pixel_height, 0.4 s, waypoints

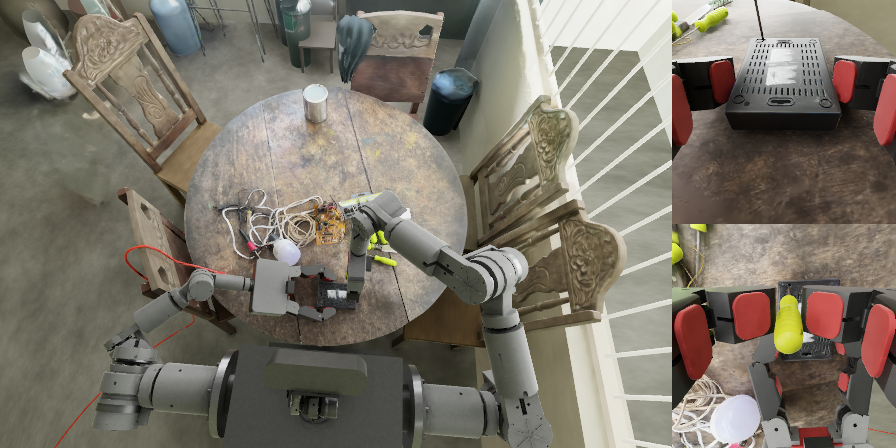R 73 1207 333, 1 100 -1, -9 -1 -100, 2. L 2 1293 297, 90 43 -1, -4 5 -100, 74. Camera 1317, 1 91 41, 100 -1 0

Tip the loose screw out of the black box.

R353279107500500500498 L332295024500500500488
